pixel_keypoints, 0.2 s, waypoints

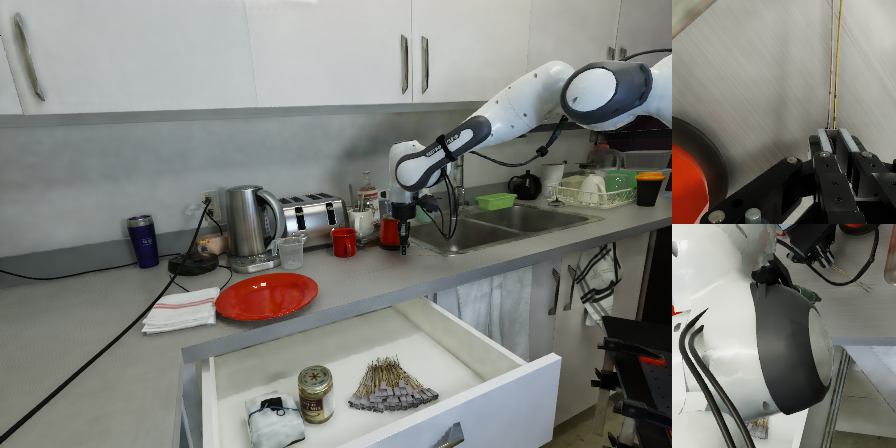R 218 89 1039, 6 96 26, -23 27 -94, 11. Camera 383, -7 -97 -24

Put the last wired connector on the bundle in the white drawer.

R568464484568519478568522488
